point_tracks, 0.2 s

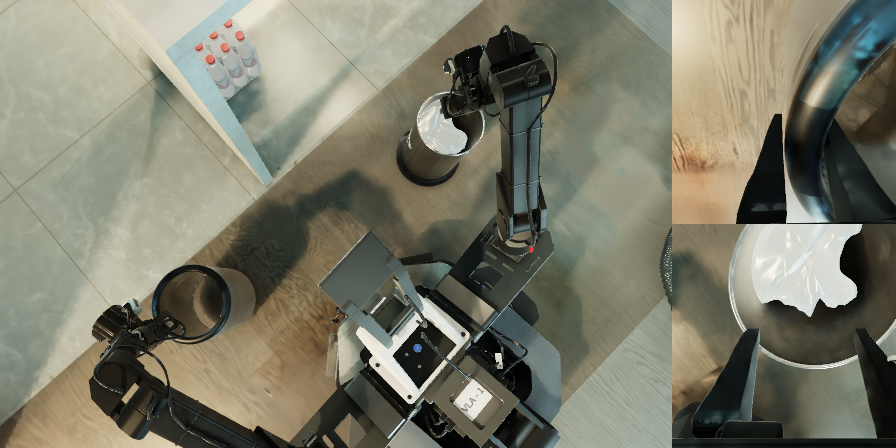R 306 -299 1052, -7 -10 99, 96 -28 4, 51. L -445 266 1054, -11 5 99, 74 -66 11, 19. Camera 1405, 0 -15 -99
0: (472.7, 98.8, 0.933)
1: (441.0, 112.1, 1.051)
2: (467.1, 104.6, 1.053)
10: (148.1, 337.3, 0.935)
11: (170.4, 321.5, 1.057)
12: (158.5, 331.8, 1.052)

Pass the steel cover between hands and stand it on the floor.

0: (474.2, 92.7, 0.943)
1: (442.3, 105.9, 1.061)
2: (468.6, 98.4, 1.064)
10: (146.9, 339.5, 0.950)
11: (166.4, 325.9, 1.070)
12: (160.4, 331.2, 1.068)
